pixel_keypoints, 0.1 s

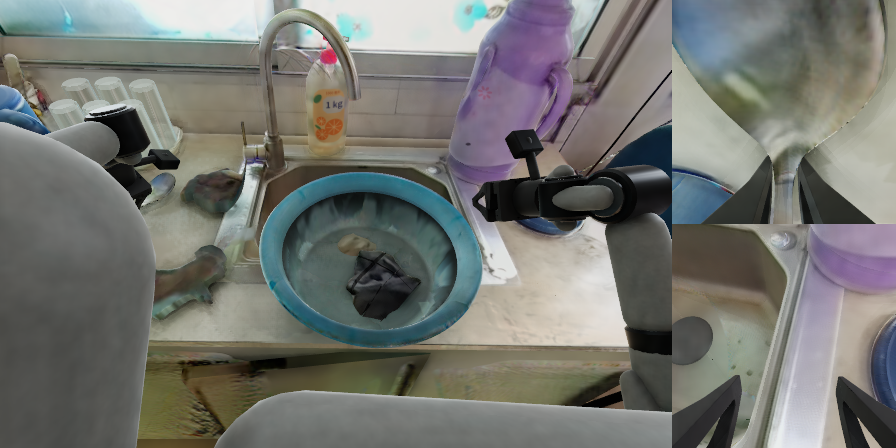R 293 -45 623, -19 -4 98, 98 -12 18, 60. L -412 -28 663, -24 61 75, 74 62 -26, 16. Base. Camera 667, 3 -69 -72

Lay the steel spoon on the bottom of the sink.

R705461500635468499674461501 L284411497302482500296473494 B500500500
